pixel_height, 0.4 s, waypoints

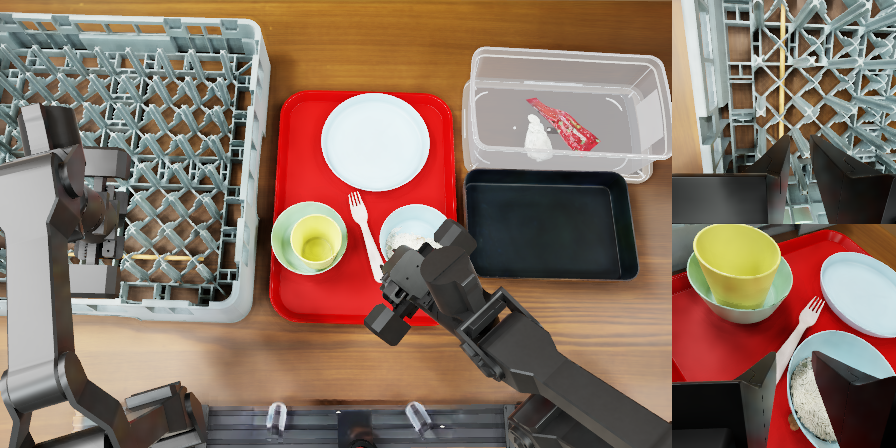R 86 809 207, -47 66 59, 63 -21 74, 25. L -296 731 228, -8 99 13, 2 -13 99, 14. Camera 900, 0 95 31, 100 0 0

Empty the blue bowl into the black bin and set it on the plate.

R392264078499500499501 L116232169500500500501
